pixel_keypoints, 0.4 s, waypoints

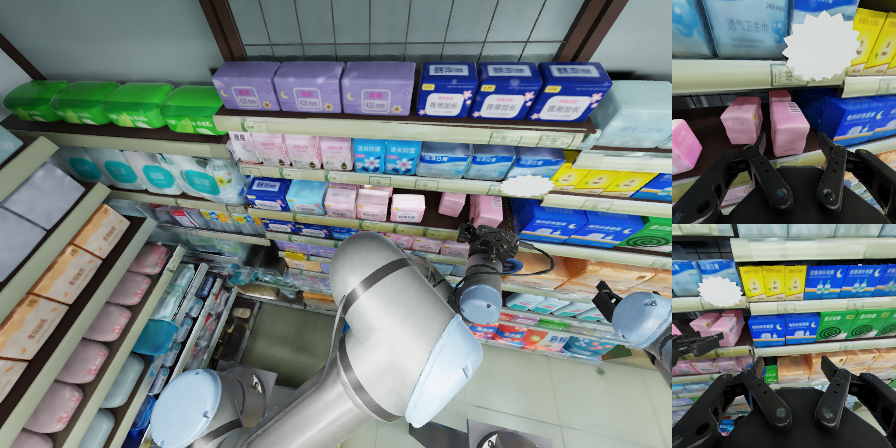R 625 140 577, 30 -51 81, 95 19 -24, 87. L 436 1 766, 45 -57 69, 89 29 -34, 80. Camera 764, -10 -55 -83

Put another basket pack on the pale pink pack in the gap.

R825666500756586501819606499 L657567398674541431637523427
